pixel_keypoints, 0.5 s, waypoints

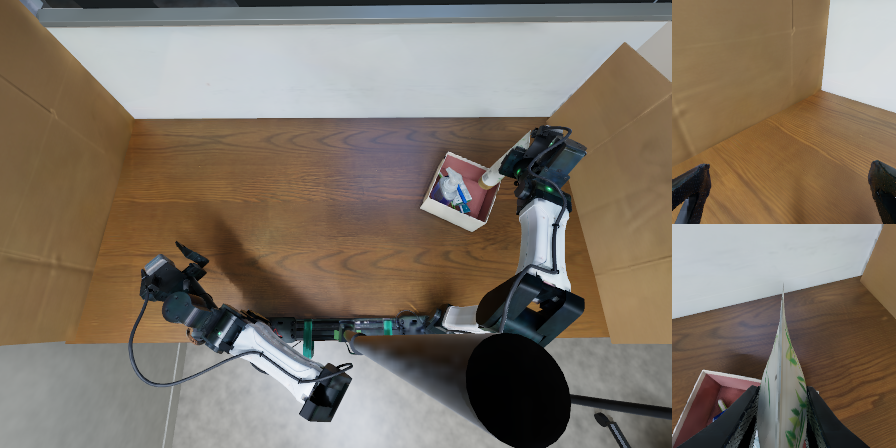R 480 -184 745, 26 -57 78, 95 29 -10, 26. L -413 84 674, -71 -63 31, 70 -67 24, 92. Camera 903, 0 -33 -95

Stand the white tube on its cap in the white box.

R678443583664411572673415575 L356605501348528501308577500
